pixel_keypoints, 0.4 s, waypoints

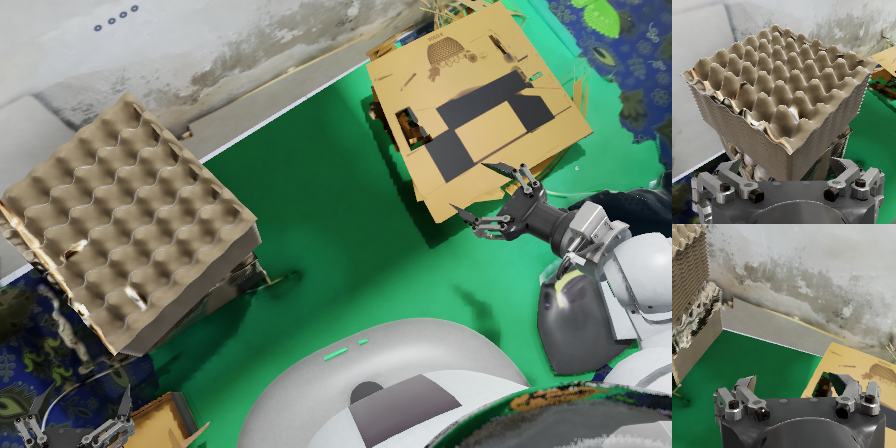R 209 -59 904, -58 -40 71, 62 -78 6, 80. L -331 218 786, -4 -55 83, 100 3 7, 97. Camera 1245, 0 -27 -96

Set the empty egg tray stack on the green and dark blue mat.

R627456504556459506573391492 L196819485283731499196706497
